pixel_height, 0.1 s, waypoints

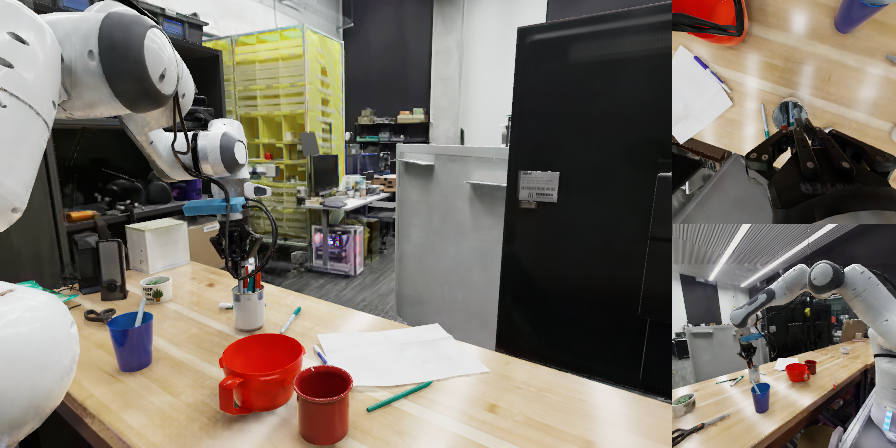R -228 306 917, 7 99 -12, -93 11 35, 10. Camera 442, 0 21 98, 100 1 0

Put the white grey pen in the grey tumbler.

R239271136500500500514
